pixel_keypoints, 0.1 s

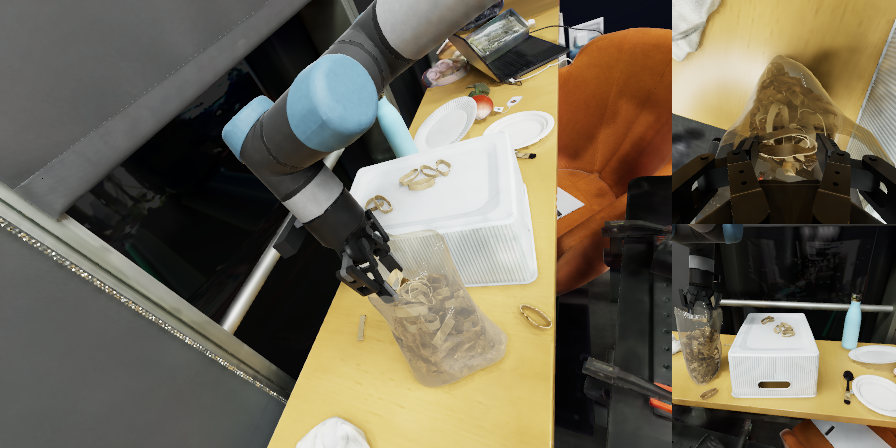R 80 81 487, 64 70 33, 25 -59 76, 49. Camera 583, -48 -67 -57

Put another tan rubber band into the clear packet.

R502495495548612483556551507
